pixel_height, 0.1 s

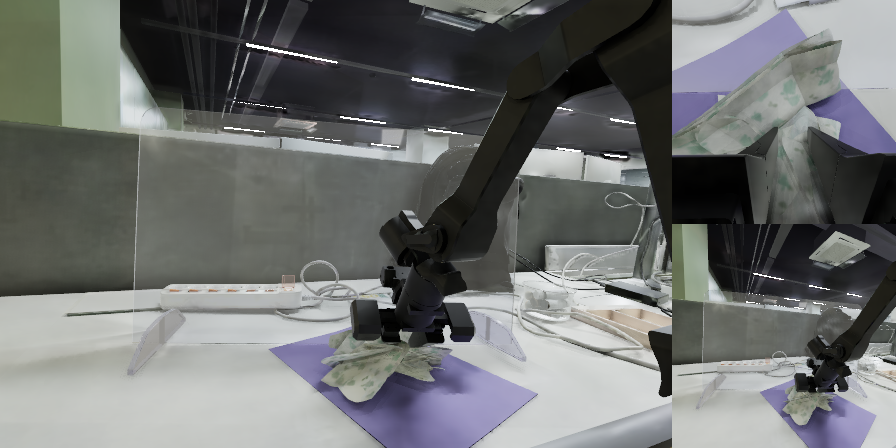R 122 244 540, -7 82 57, 99 1 11, 23. Camera 270, 0 8 100, 100 -5 0

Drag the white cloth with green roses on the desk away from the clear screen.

R402344030497500499477
